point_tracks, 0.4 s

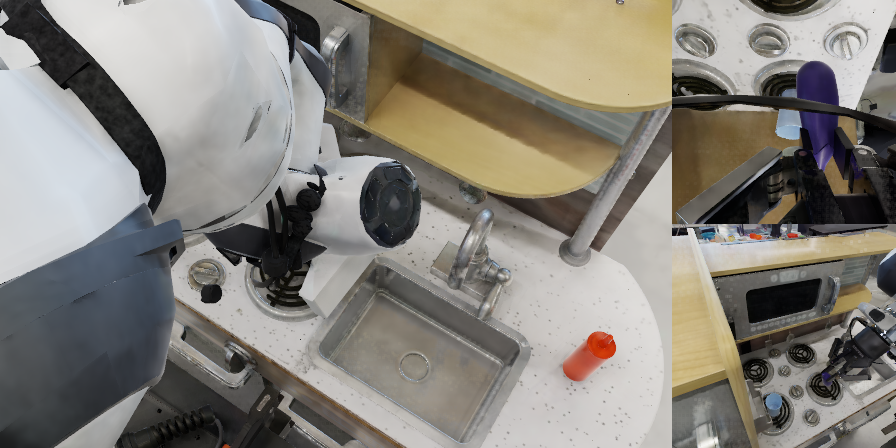R -117 -11 878, -47 3 88, -60 72 -34, 21. Camera 911, 0 -51 -86
0: (278.6, 210.4, 0.772)
1: (249.4, 202.6, 0.885)
2: (227.3, 227.4, 0.871)

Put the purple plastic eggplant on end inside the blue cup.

0: (261.3, 188.5, 0.800)
1: (219.1, 174.5, 0.901)
2: (207.5, 185.1, 0.894)
